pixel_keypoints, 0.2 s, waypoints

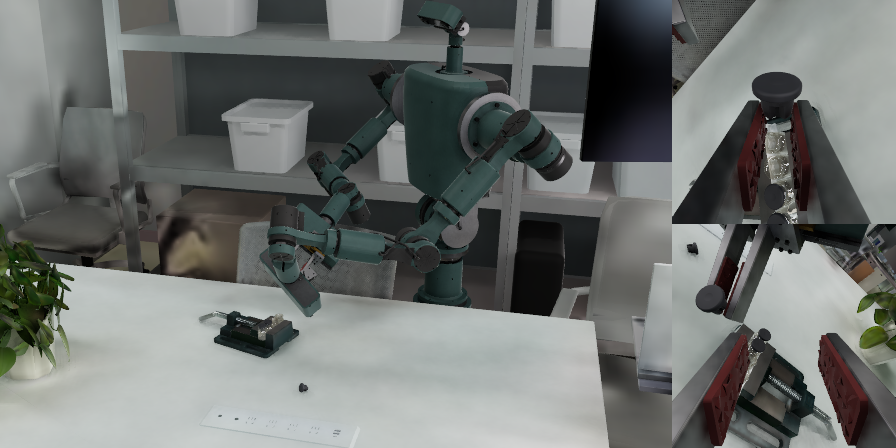R -96 98 1796, -45 65 -61, -78 -62 -8, 32. L -88 161 1748, 5 38 92, 64 70 -33, 11. Camera 870, 0 -94 -34

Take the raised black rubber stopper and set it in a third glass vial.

R481514500466573498450556498 L452585499461610502453599500
